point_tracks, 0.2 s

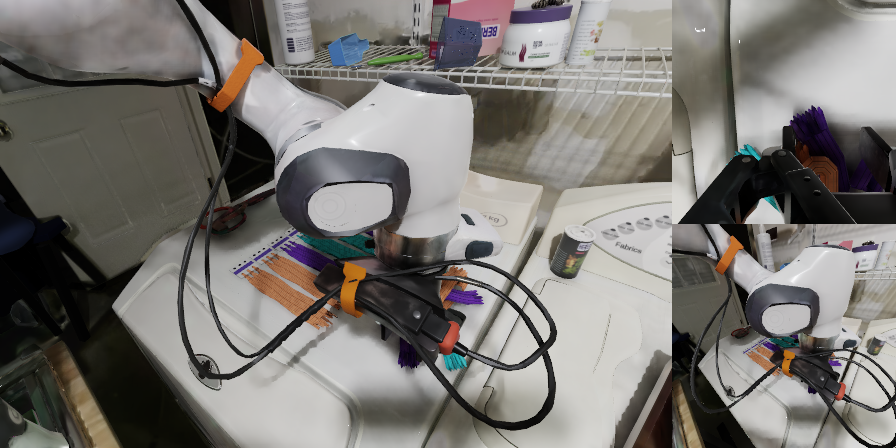R 96 166 468, 7 82 57, -78 -32 55, 52. Camera 446, -8 -82 -57
0: (409.2, 280.2, 0.399)
1: (428.0, 355.6, 0.448)
2: (382.2, 329.3, 0.487)

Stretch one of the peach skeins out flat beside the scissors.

0: (415.8, 282.1, 0.402)
1: (434.8, 356.2, 0.451)
2: (388.3, 330.2, 0.491)
